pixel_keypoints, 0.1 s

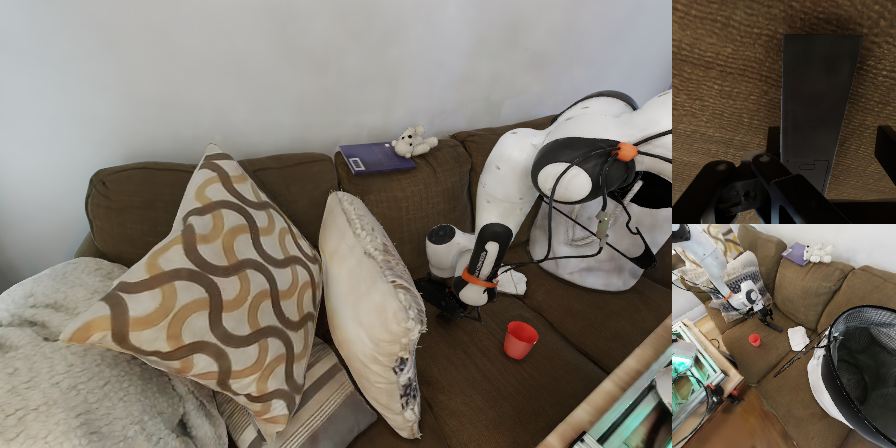R 364 254 1106, 30 66 69, -66 -38 65, 62. Camera 855, 6 -82 -56

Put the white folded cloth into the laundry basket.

R625558485636606481615582485
